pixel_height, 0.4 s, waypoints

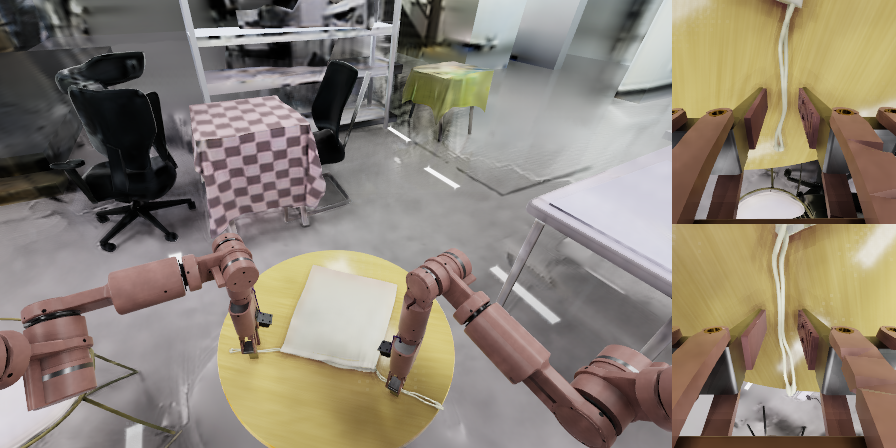R 142 721 351, 1 100 1, 54 -1 84, 28. L -199 722 440, 0 100 -1, 7 0 -100, 28. Base. Camera 740, 0 61 79, 100 0 0

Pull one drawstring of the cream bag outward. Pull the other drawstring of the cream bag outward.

R398385015500500500500 L255348015500500500501 B500500500
